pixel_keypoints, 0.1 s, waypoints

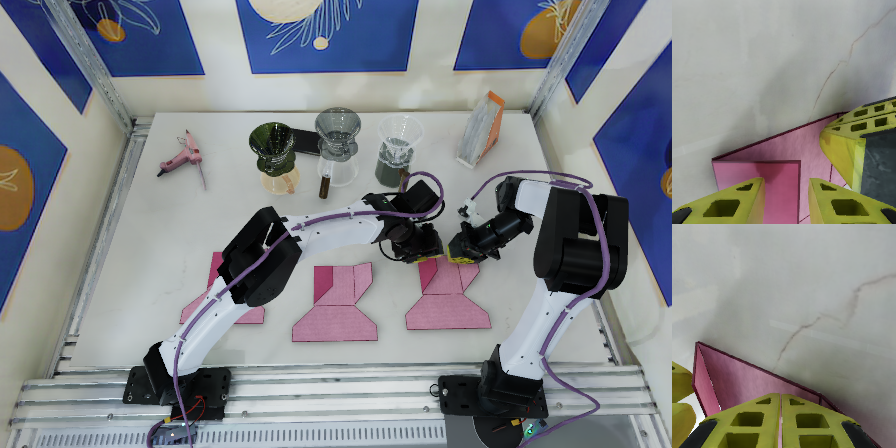R 268 79 929, -55 49 67, 83 32 45, 0. L 215 70 909, 58 40 70, 81 -31 -50, 21. Camera 851, -1 -52 -86

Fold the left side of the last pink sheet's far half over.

R656520506612554508618558508 L571528514600555516587561511
